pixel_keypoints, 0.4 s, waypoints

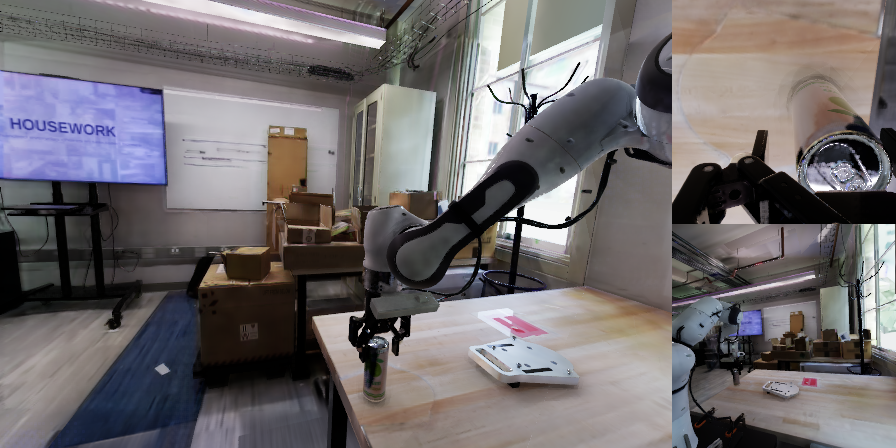R 99 304 625, -2 99 14, -95 2 -31, 79. Camera 488, 4 -99 -15

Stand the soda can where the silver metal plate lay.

R544620496561688499519700494
